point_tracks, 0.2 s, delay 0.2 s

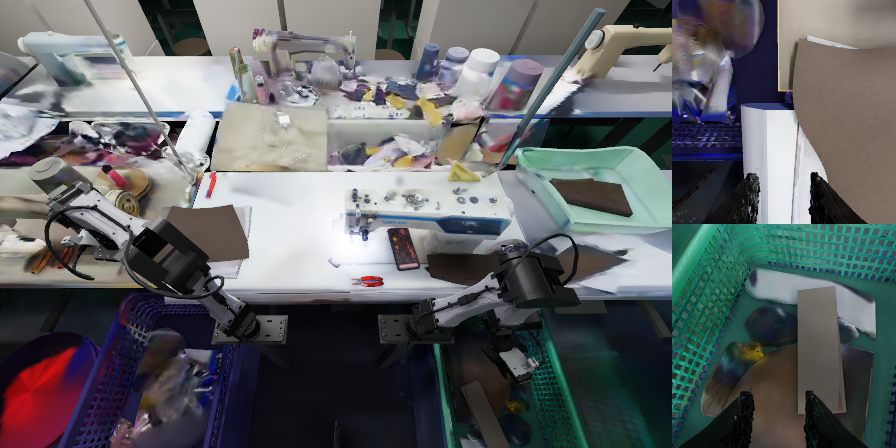R 501 433 824, 30 93 20, -95 31 -1, 28. L -546 87 761, -17 55 82, 1 -83 56, 27. Camera 860, 0 -55 -84
0: (501.0, 337.8, 0.800)
1: (516.5, 370.5, 0.824)
2: (501.0, 375.6, 0.824)
10: (110.6, 233.2, 0.663)
11: (135.8, 248.8, 0.774)
12: (128.6, 264.5, 0.748)

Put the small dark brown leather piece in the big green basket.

done
